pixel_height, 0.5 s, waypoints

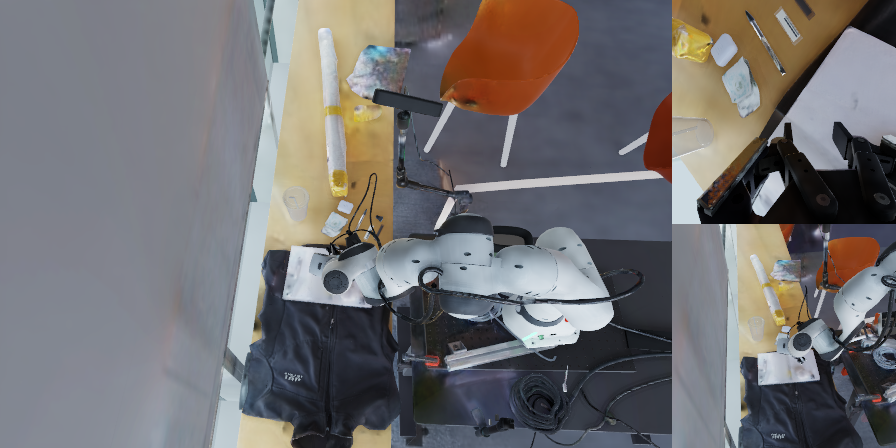R 18 1521 638, 6 84 55, 48 46 -75, 45. Camera 1590, 0 89 45, 100 0 0

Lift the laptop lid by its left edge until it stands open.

R332282072517529522500
